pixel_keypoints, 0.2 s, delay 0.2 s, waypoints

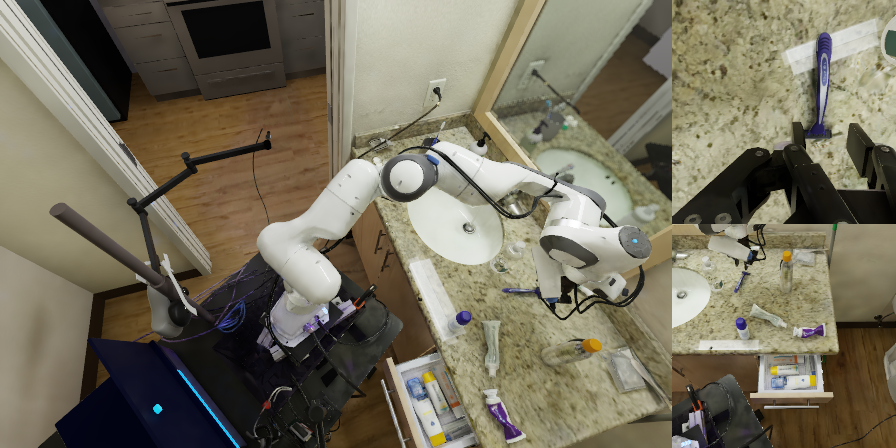R 615 187 928, 4 44 90, 7 -90 43, 37. Camera 996, 0 -53 -85

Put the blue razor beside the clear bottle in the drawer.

R726572533704607525699575530
